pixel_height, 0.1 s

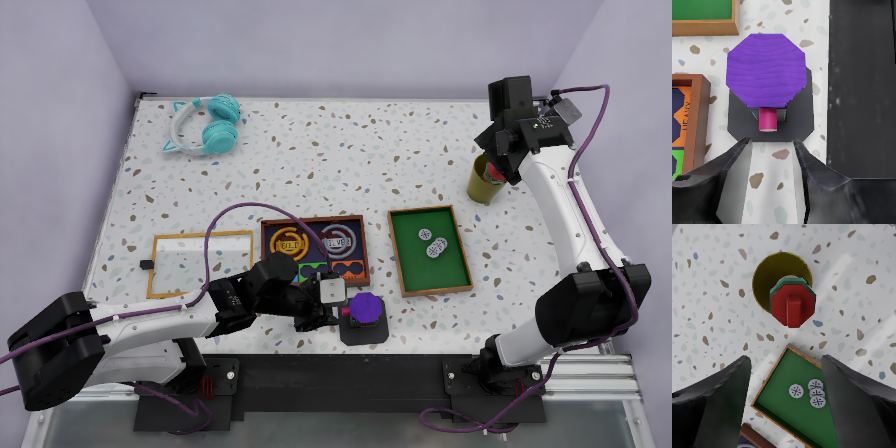R 337 720 542, 44 72 54, 60 21 -77, 60. L 11 877 280, 86 50 7, 8 0 -100, 31. Camera 964, 1 88 48, 100 -1 0

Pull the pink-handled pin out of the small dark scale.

R503158245500500500501 L343310085500499499499
